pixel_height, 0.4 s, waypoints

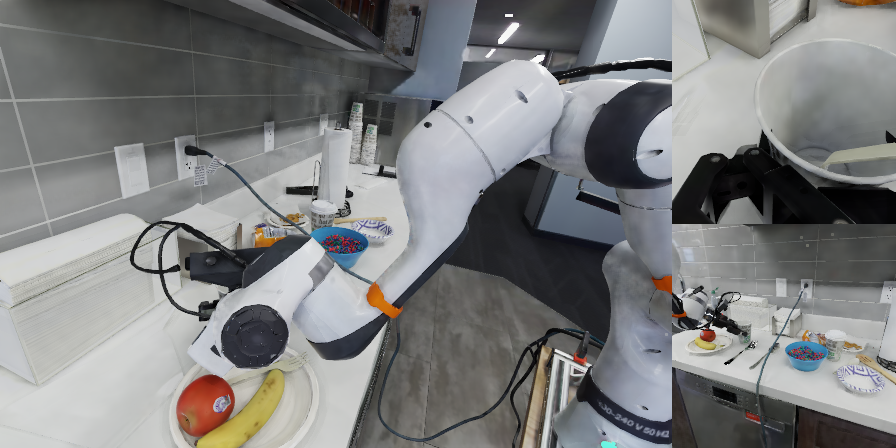R -150 431 539, -27 51 81, 95 0 32, 76. Camera 491, 4 40 91, 99 -11 0

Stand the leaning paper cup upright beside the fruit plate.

R238302058500500500499
